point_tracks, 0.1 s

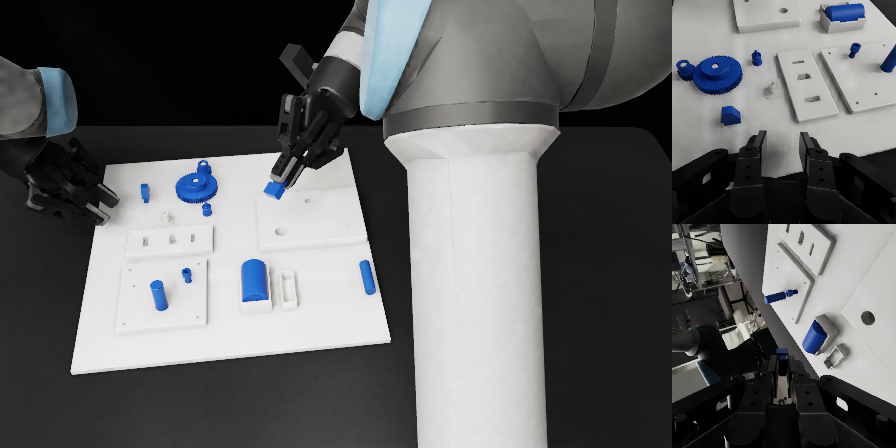R -63 -67 867, -50 85 -19, 46 44 77, 8. L -331 -26 956, 69 58 44, -13 70 -71, 30. Camera 697, 1 -71 -70
0: (333.5, 94.9, 0.890)
1: (280.8, 165.6, 0.856)
2: (292.3, 176.8, 0.878)
10: (24.0, 152.2, 0.903)
11: (93.4, 217.7, 0.938)
12: (106.8, 193.6, 0.973)

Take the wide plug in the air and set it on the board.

0: (331.9, 96.3, 0.902)
1: (293.4, 178.4, 0.895)
2: (303.7, 182.9, 0.910)
10: (24.1, 152.2, 0.903)
11: (93.4, 217.7, 0.938)
12: (106.9, 193.4, 0.973)
